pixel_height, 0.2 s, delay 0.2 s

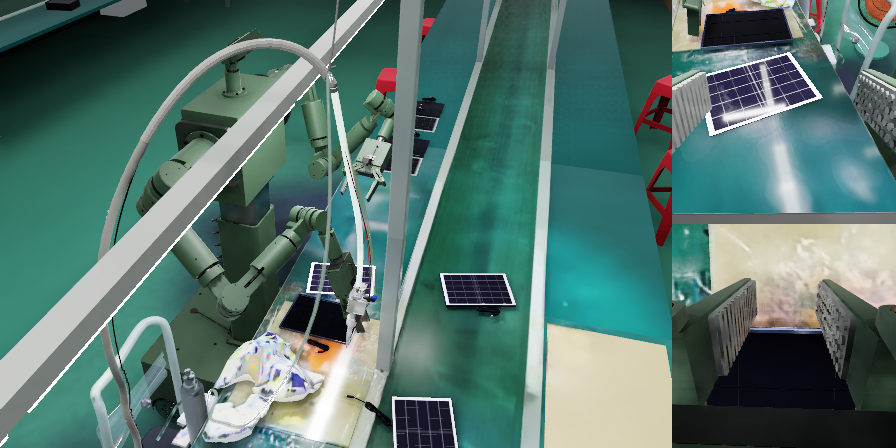R 74 1248 1329, 33 94 -12, -33 0 -94, 37. L 60 1090 1749, -41 49 -77, -88 0 47, 83. Camera 1277, 0 56 83, 100 0 0

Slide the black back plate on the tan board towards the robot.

R345320023500500500503 L355197187500500500502
